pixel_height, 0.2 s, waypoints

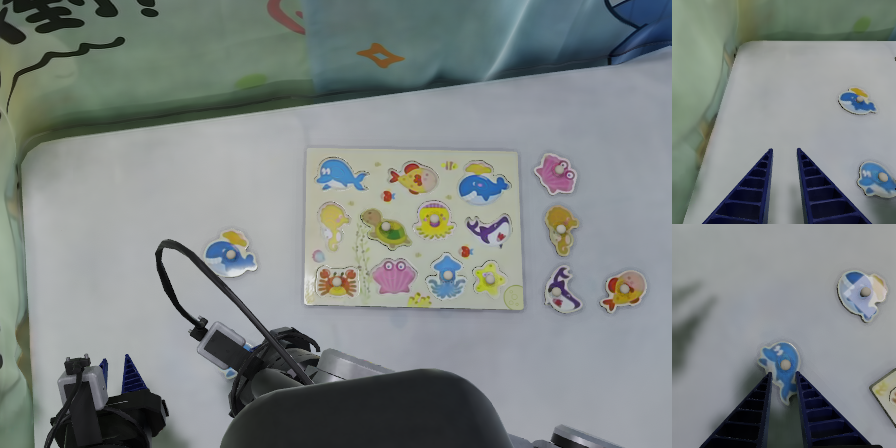R -113 1088 96, -46 85 28, 52 0 85, 26. L -265 1024 88, -16 59 80, 98 0 19, 26. Camera 1134, 0 97 25, 100 0 0

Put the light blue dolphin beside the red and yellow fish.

R249362044500500500501 L116363110500500500501
